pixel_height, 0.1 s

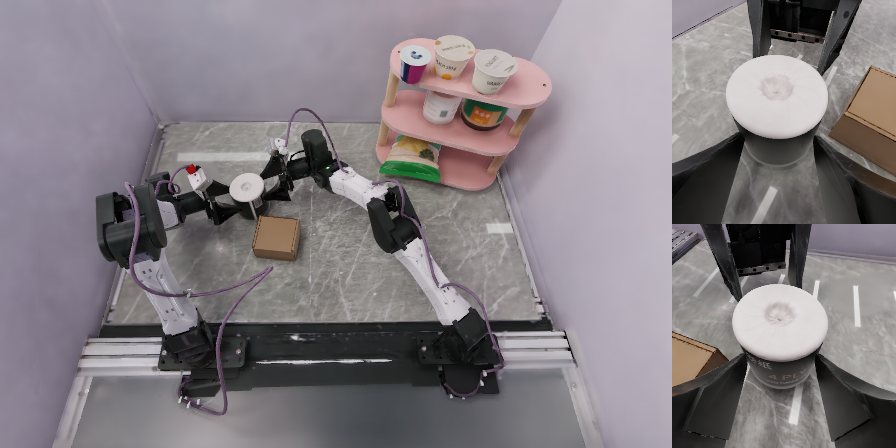R -186 861 629, -96 11 -25, -25 -1 97, 74. L -267 869 593, 87 13 47, 48 -3 -88, 72. Camera 949, 2 86 51, 100 -3 0

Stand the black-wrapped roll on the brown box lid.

R262191072497500498501 L235198077500500500501
